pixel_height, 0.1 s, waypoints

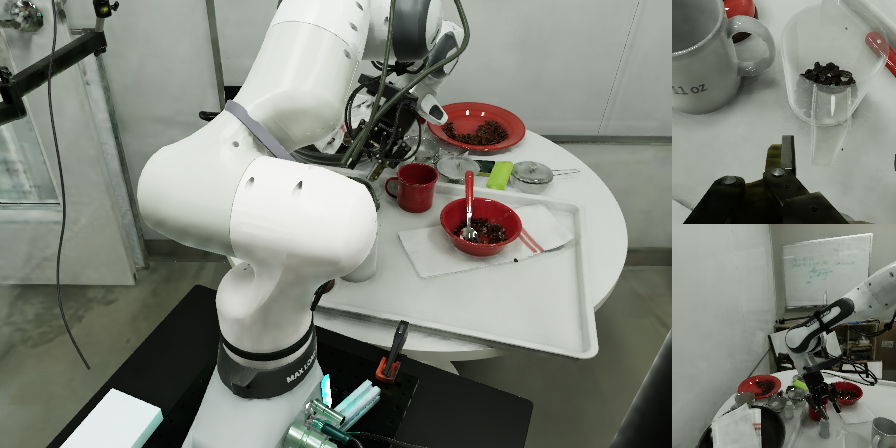R 54 689 1051, -54 70 -46, -65 1 76, 55. Camera 812, 0 62 79, 100 0 0

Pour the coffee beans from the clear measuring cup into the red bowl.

R352192084503499499493
